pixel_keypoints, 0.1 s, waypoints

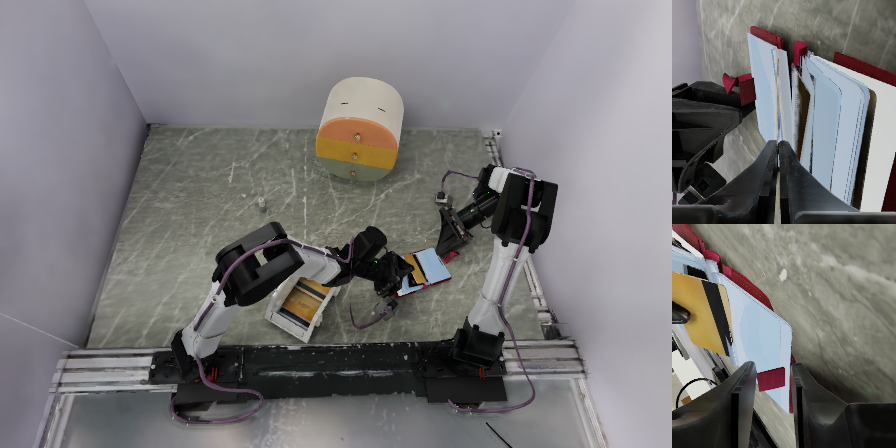R 283 71 1042, -76 54 35, 54 24 81, 23. L 190 120 989, 87 32 38, -50 58 64, 0. Camera 938, 4 -51 -86

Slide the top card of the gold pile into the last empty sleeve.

R642503501601537498606541504 L532550500570573499572569504
